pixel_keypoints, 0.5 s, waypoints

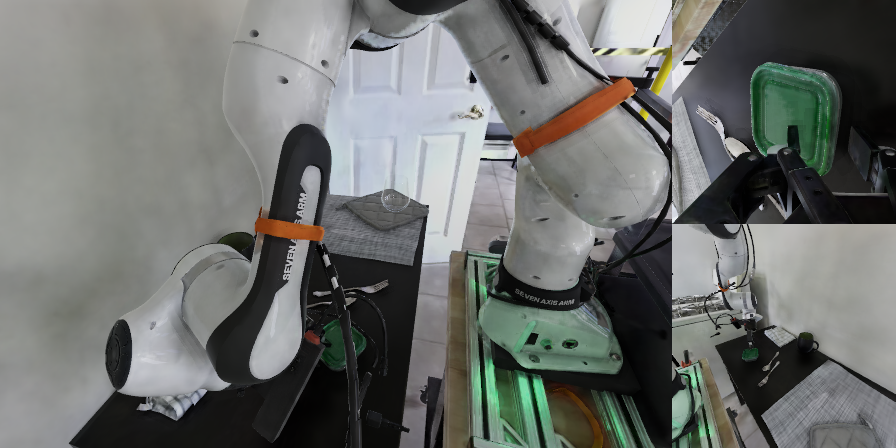R -32 236 599, 56 30 77, -47 88 1, 39. Camera 556, -4 -84 -54

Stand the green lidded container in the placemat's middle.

R440693508488687507483702506
